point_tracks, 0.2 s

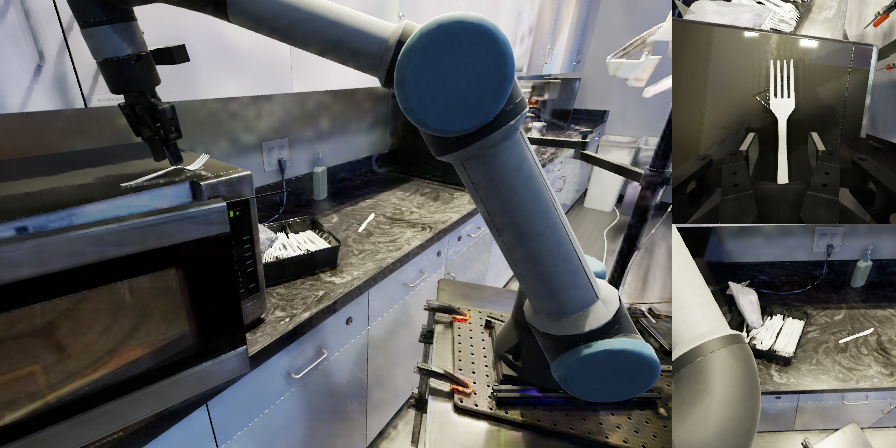R -295 -122 588, 13 82 55, 81 23 -54, 45. Camera 508, -1 -91 -41
0: (133.7, 80.3, 0.521)
1: (156.0, 151.3, 0.605)
2: (176.0, 155.9, 0.570)

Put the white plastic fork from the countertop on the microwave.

0: (131.0, 46.6, 0.489)
1: (154.7, 126.5, 0.573)
2: (176.0, 129.8, 0.538)
